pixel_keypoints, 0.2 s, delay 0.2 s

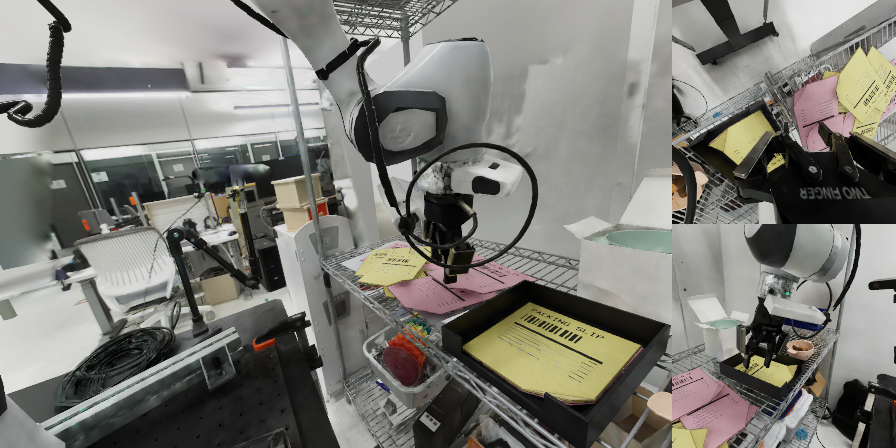R 203 83 444, 18 86 48, -2 -49 87, 56. Camera 342, -16 -96 -23

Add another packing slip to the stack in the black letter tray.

R587476652593568637578535629
